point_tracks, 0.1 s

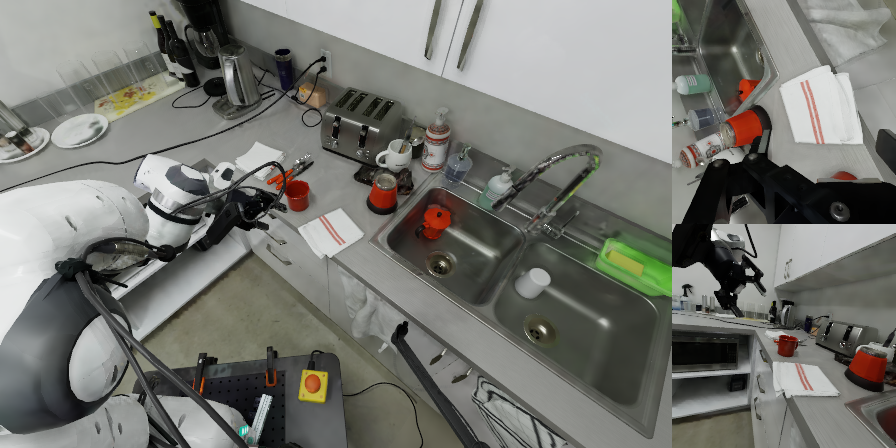R -163 -13 838, 72 30 62, -67 53 52, 88. Camera 862, 0 -59 -81
0: (238.1, 204.7, 0.763)
1: (289.0, 208.4, 0.810)
2: (267.2, 229.3, 0.866)

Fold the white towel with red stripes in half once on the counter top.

0: (251.8, 217.7, 0.820)
1: (297.5, 213.7, 0.876)
2: (278.5, 236.6, 0.926)
